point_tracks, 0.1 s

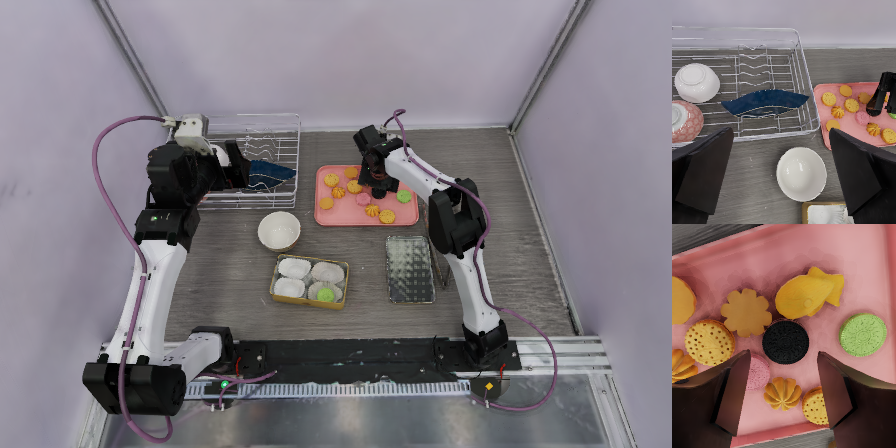R 129 -113 1103, 17 3 99, 96 23 -17, 61. L -240 -135 805, 17 -67 72, 98 3 -21, 90. Camera 944, -2 -50 -86
0: (376.7, 180.7, 0.985)
1: (365.8, 183.6, 1.110)
2: (392.3, 189.2, 1.096)
10: (202.1, 196.0, 0.718)
11: (249.4, 162.1, 0.794)
12: (203.4, 162.1, 0.816)

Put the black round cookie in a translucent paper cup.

0: (376.8, 182.3, 0.994)
1: (366.2, 184.9, 1.120)
2: (392.3, 190.7, 1.106)
10: (202.1, 195.9, 0.718)
11: (249.4, 162.0, 0.793)
12: (203.4, 162.0, 0.816)
